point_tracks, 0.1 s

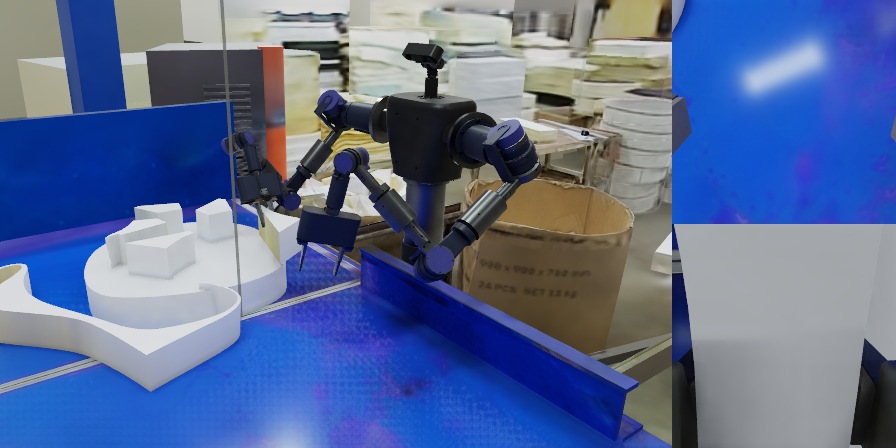R -233 -5 2045, 26 96 -11, -86 17 -48, 32. L -48 121 1626, -23 90 37, 96 16 22, 90. Camera 931, 0 -94 -34
0: (260.3, 189.4, 2.058)
1: (275.5, 221.2, 2.057)
2: (261.8, 223.8, 2.032)
10: (328.2, 228.8, 1.582)
11: (337.6, 270.8, 1.638)
12: (298.9, 265.3, 1.614)

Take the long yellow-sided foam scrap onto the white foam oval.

0: (250.5, 185.7, 2.100)
1: (259.2, 218.1, 2.088)
2: (253.7, 218.8, 2.081)
10: (330.5, 236.1, 1.565)
11: (341.3, 278.5, 1.618)
12: (301.9, 274.0, 1.594)
